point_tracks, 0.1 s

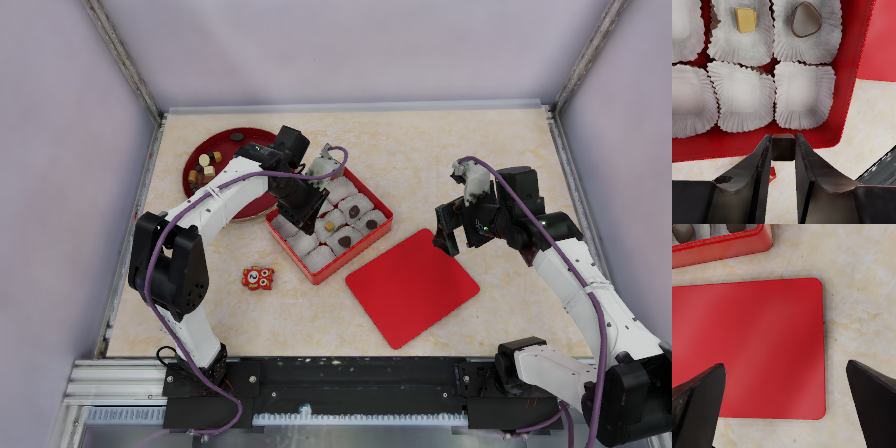R 241 13 891, -44 -12 89, 84 -41 36, 88. L -61 5 960, 44 37 82, 64 51 -58, 17. Camera 959, -3 -49 -87
0: (498.6, 239.2, 0.784)
1: (433.5, 241.7, 0.871)
2: (472.7, 219.9, 0.910)
10: (278.4, 204.1, 0.862)
11: (313.4, 230.4, 0.950)
12: (303.5, 221.9, 0.971)

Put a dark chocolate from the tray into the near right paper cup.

0: (498.6, 239.1, 0.783)
1: (433.3, 241.8, 0.871)
2: (472.7, 219.9, 0.910)
10: (285.4, 213.0, 0.837)
11: (322.0, 236.5, 0.925)
12: (314.0, 228.9, 0.942)
